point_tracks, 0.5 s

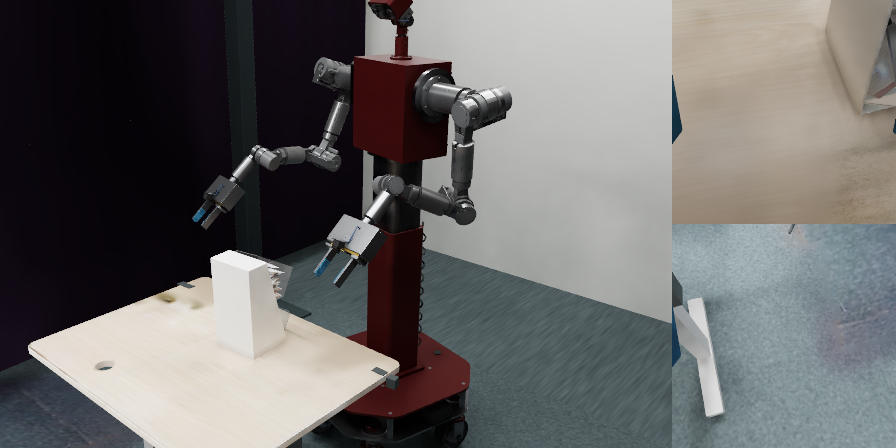R -451 -10 2315, -61 78 -14, -52 -27 81, 74. L -18 134 1775, -58 79 -19, -61 -27 75, 74. Base. Camera 931, 0 -94 -34
0: (224.2, 193.3, 2.331)
1: (206.5, 224.7, 2.277)
2: (196.3, 217.2, 2.353)
10: (356.0, 238.9, 1.798)
11: (318.2, 270.2, 1.810)
12: (340.3, 282.1, 1.740)
base: (0.000, 0.000, 0.000)

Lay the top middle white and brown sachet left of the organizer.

0: (224.2, 193.3, 2.332)
1: (206.5, 224.7, 2.277)
2: (196.3, 217.3, 2.353)
10: (331.0, 204.2, 1.839)
11: (295.1, 236.7, 1.843)
12: (319.2, 246.5, 1.780)
